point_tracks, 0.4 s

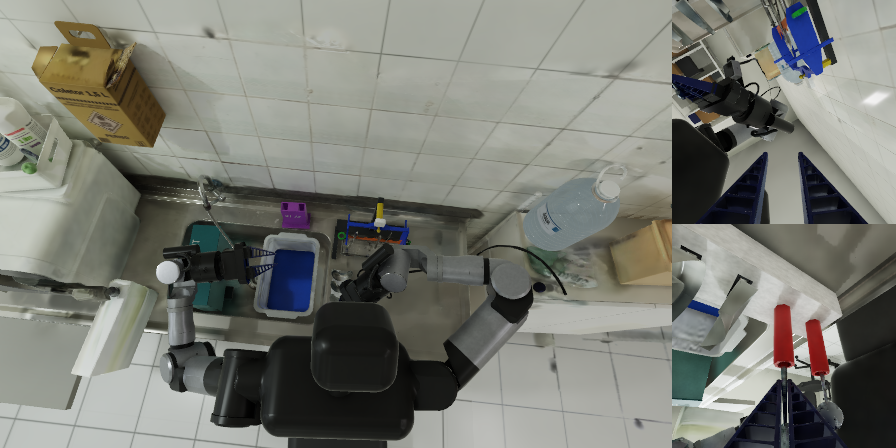R 7 279 1037, -49 57 65, 51 80 -31, 8. L -182 103 975, 99 -12 6, -12 -99 -8, 29. Camera 1326, 1 -37 -93
0: (359.0, 297.3, 0.958)
1: (335.8, 310.0, 1.041)
2: (340.4, 317.9, 1.032)
10: (232.1, 264.5, 0.968)
11: (272.5, 251.0, 0.973)
12: (274.7, 267.5, 0.977)

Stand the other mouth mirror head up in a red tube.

0: (358.8, 298.0, 0.966)
1: (336.5, 311.8, 1.047)
2: (339.8, 317.4, 1.041)
10: (232.1, 264.5, 0.968)
11: (272.5, 250.8, 0.973)
12: (274.7, 267.7, 0.977)
